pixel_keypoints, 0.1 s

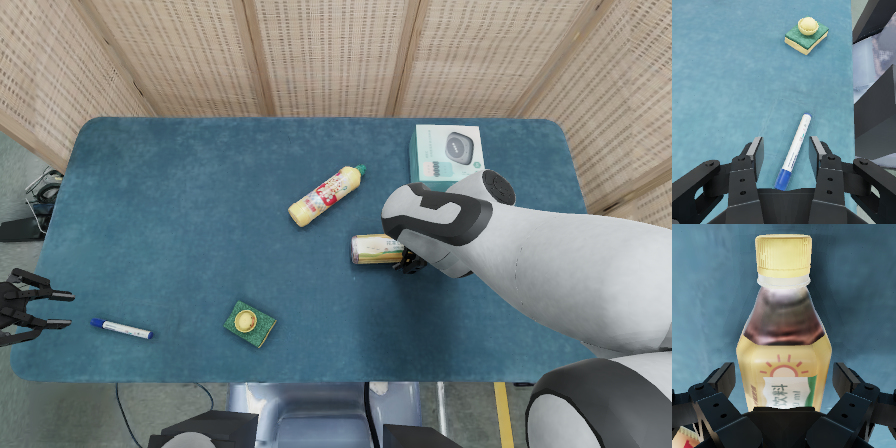R 139 56 859, -36 35 87, 5 93 -35, 85. L -517 162 687, 63 25 73, 18 88 -45, 40. Camera 853, 1 -36 -93

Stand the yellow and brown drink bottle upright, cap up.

R589510498557504499562568499 L145620500225650502230607498
